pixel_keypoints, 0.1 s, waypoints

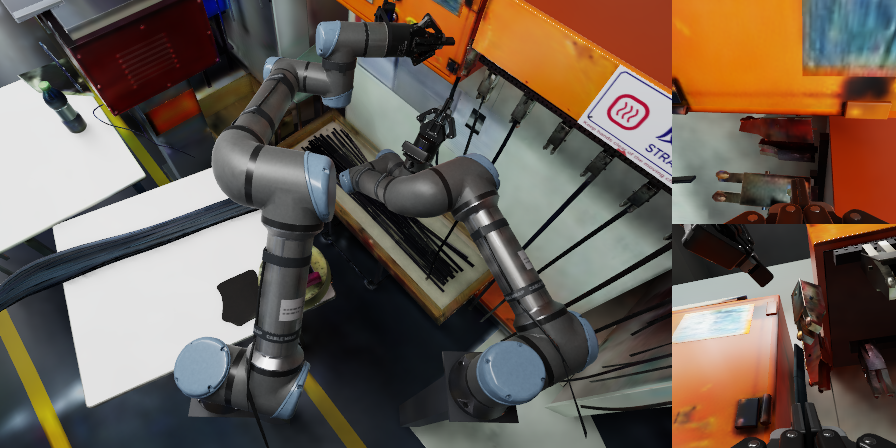R 318 -342 1144, 34 -78 -53, 78 55 -31, 6. L 276 -445 986, 98 -7 19, 13 -50 -86, 0. Camera 1172, 0 -48 -88

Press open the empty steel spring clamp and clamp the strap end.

R594374498611315495616320497 L571226499619222500616233500
